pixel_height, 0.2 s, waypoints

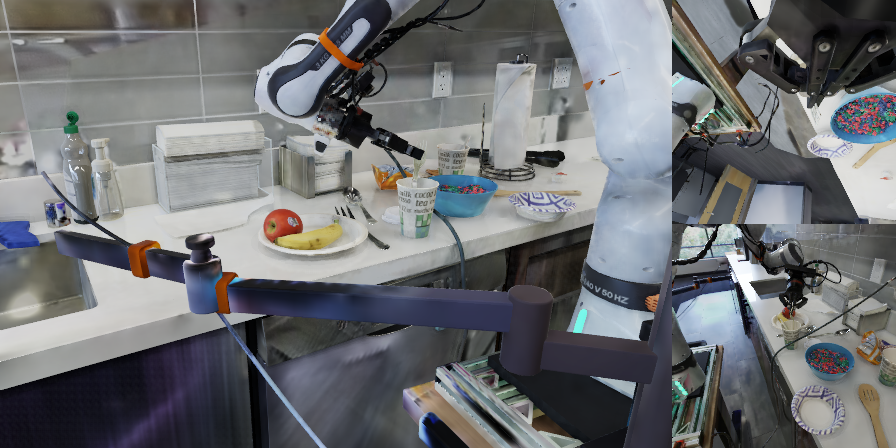R 165 238 1072, 92 39 1, -8 17 98, 2. Camera 415, 0 34 94, 100 0 0

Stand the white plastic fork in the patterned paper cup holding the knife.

R416163155503498501498
